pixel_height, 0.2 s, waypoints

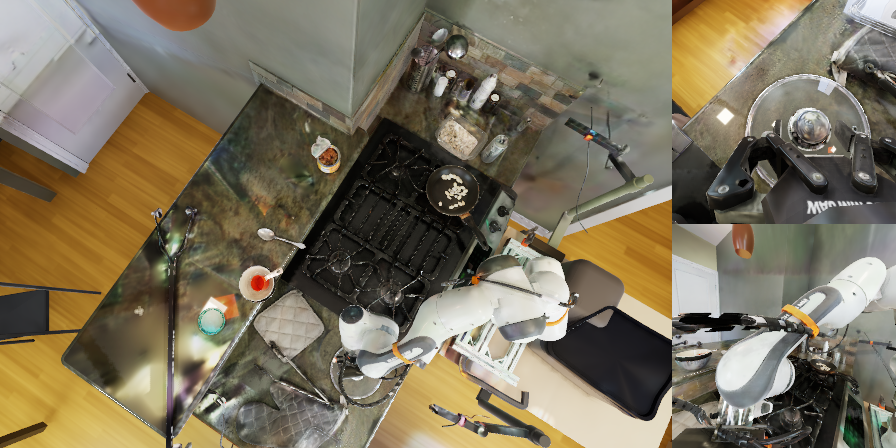R 77 1486 -193, 10 82 -57, -99 3 -13, 70. Camera 1540, 0 97 22, 100 0 0

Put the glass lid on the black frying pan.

R357372049500500503460
